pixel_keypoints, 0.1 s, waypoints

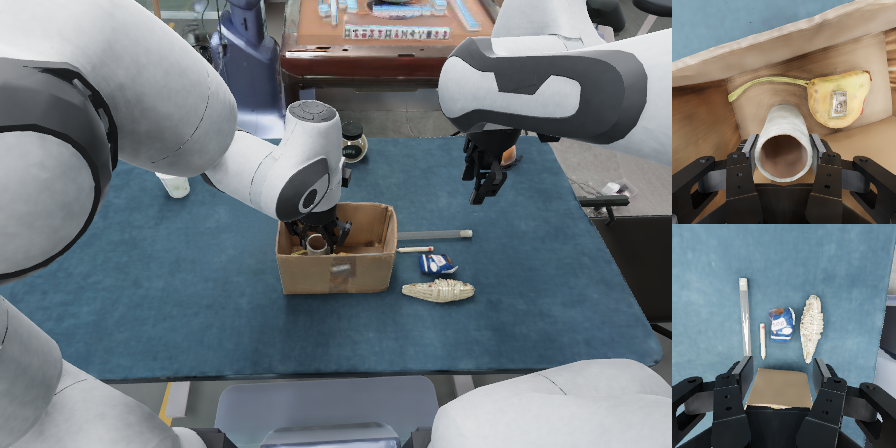R 242 -69 694, 1 63 78, 3 78 -63, 51. L -38 43 814, -2 62 78, 96 22 -16, 43. Camera 779, 2 -62 -78

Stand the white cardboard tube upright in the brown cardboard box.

R657360500631421500641464500 L480479513498540511466529512
